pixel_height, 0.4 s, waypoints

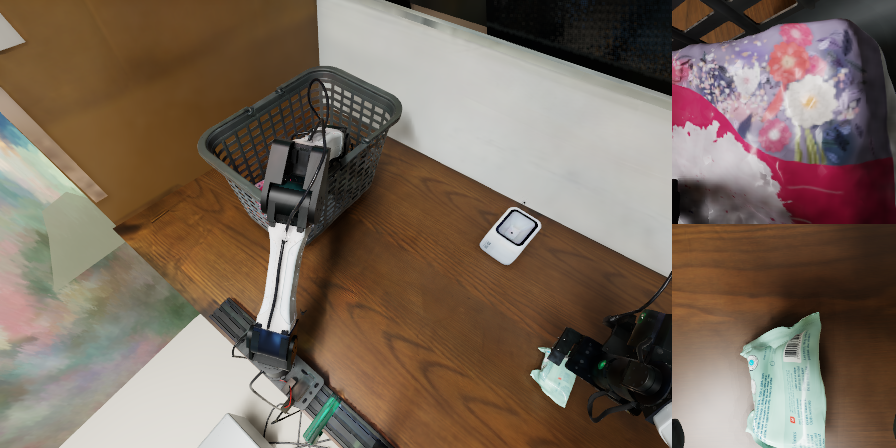R 461 646 123, 25 91 33, 79 0 -61, 97. L -122 688 575, -64 76 10, 69 51 51, 96. Camera 755, 0 83 56, 100 0 0

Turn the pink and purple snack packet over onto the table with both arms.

R593369151513495490500 L291193065497500498501
